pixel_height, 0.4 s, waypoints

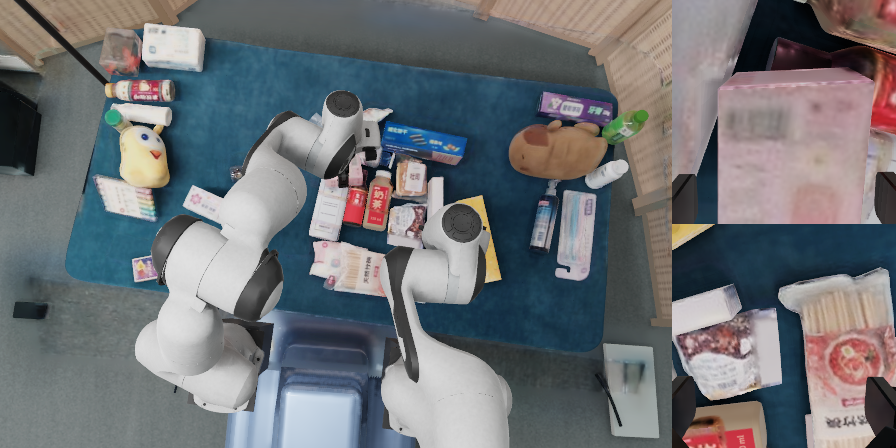R 212 1289 145, 0 100 0, -32 0 -95, 85. L 8 1424 361, -1 99 -15, 9 -15 -98, 85. Camera 1507, 0 99 15, 100 0 0

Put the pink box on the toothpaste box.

R431245217500500500501 L341168074501500500456
